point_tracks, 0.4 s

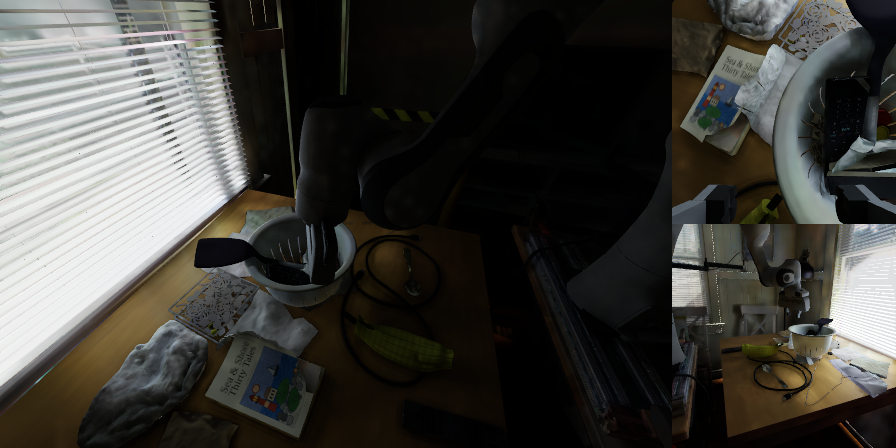R -40 68 513, -15 81 57, -13 -59 80, 56. Camera 607, 1 -77 -63
0: (322.4, 206.4, 0.445)
1: (316.4, 274.2, 0.483)
2: (313.7, 246.4, 0.544)

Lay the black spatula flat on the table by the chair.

0: (304.7, 195.3, 0.471)
1: (298.7, 260.8, 0.509)
2: (295.6, 234.7, 0.570)
